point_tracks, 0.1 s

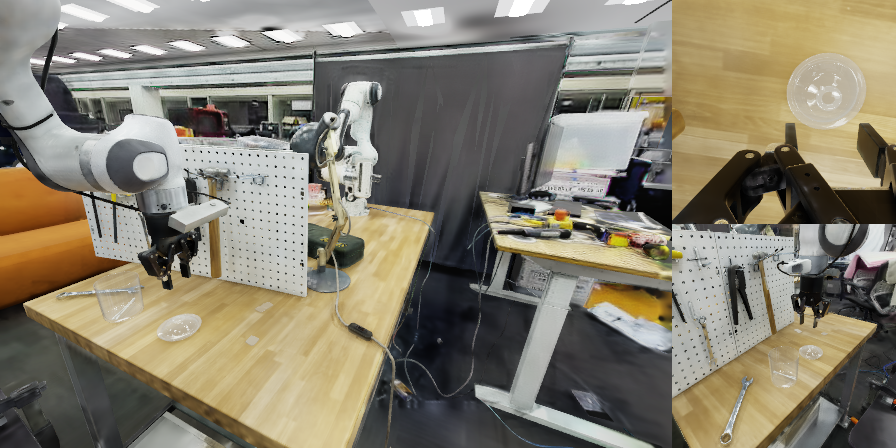R -364 125 630, -3 94 33, -26 31 -91, 48. Camera 459, 4 -95 -32
0: (168.5, 229.6, 0.590)
1: (188.5, 271.6, 0.661)
2: (165.1, 286.3, 0.599)

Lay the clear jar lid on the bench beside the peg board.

0: (163.7, 228.6, 0.575)
1: (183.8, 272.5, 0.644)
2: (159.3, 287.2, 0.581)
